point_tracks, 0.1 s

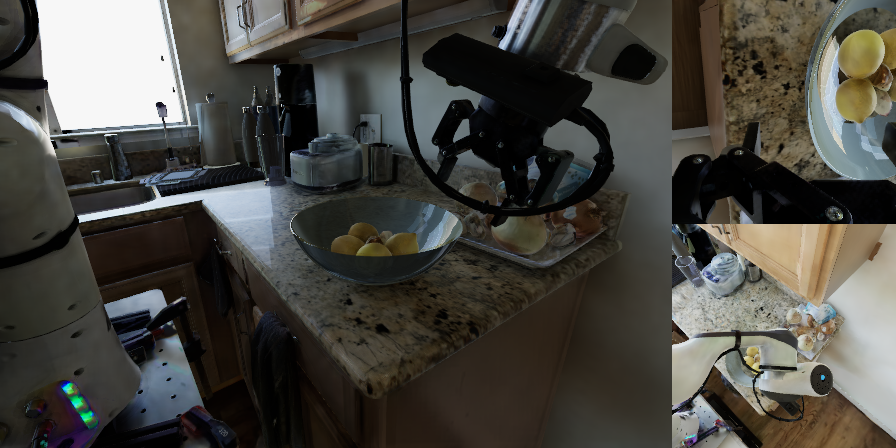R 166 -28 416, -17 75 63, -54 -61 58, 88. Camera 305, -4 -93 -37
0: (515.0, 110.5, 0.340)
1: (501.4, 228.4, 0.385)
2: (435.8, 179.8, 0.447)

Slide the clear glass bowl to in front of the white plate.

0: (516.3, 111.3, 0.341)
1: (502.6, 229.0, 0.385)
2: (436.9, 180.5, 0.448)
